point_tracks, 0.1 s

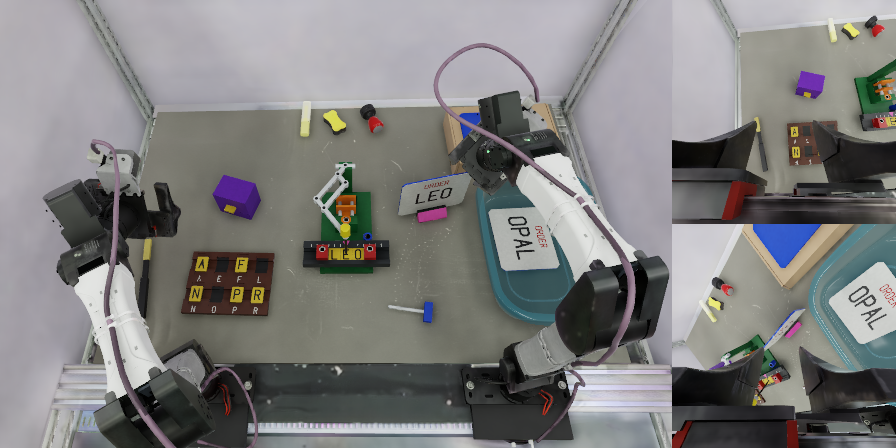R 265 -110 914, 10 -13 99, 73 68 2, 59. L -351 -30 869, 10 -51 86, 100 6 -8, 91. Camera 959, -4 -49 -87
0: (481.6, 170.1, 0.796)
1: (454.1, 155.7, 0.914)
2: (482.8, 182.5, 0.915)
10: (119.9, 242.7, 0.766)
11: (179.8, 210.0, 0.864)
12: (123.7, 206.9, 0.873)

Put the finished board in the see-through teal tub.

0: (466.9, 159.9, 0.825)
1: (444.9, 161.9, 0.949)
2: (460.1, 189.7, 0.940)
10: (120.0, 242.7, 0.766)
11: (179.9, 210.0, 0.864)
12: (123.8, 206.9, 0.873)
